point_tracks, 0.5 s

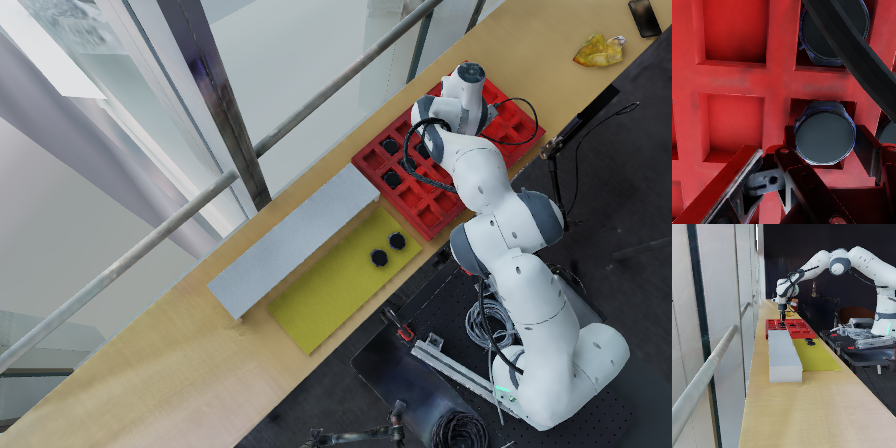R 328 -278 1553, 0 28 96, -68 70 -21, 48. Camera 1466, 1 -28 -96
0: (450.4, 115.5, 1.438)
1: (448.8, 127.1, 1.560)
2: (434.7, 141.7, 1.546)

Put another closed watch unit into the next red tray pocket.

0: (450.3, 115.6, 1.442)
1: (444.5, 131.2, 1.560)
2: (438.8, 137.1, 1.554)
